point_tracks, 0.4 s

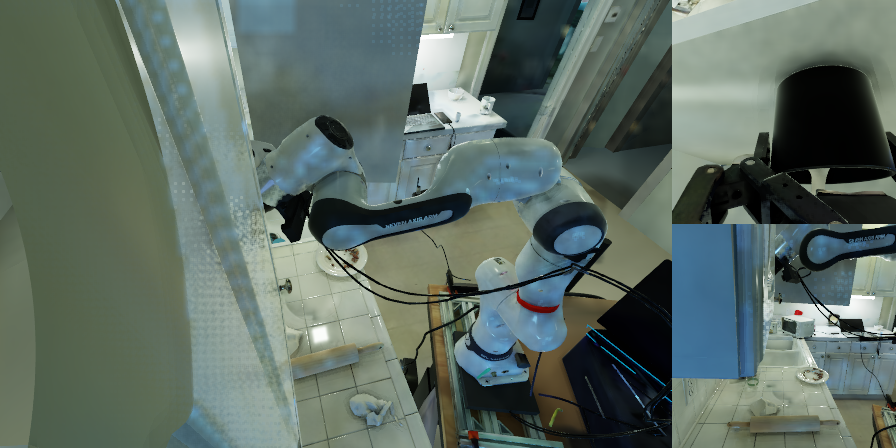R -248 5 683, -73 43 54, -12 69 -71, 76. Camera 1012, 0 -72 -69
0: (253.0, 200.0, 0.619)
1: (228.1, 211.4, 0.718)
2: (211.1, 243.0, 0.649)

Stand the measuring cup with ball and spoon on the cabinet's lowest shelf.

0: (254.1, 200.6, 0.619)
1: (226.1, 217.5, 0.705)
2: (215.4, 237.2, 0.662)
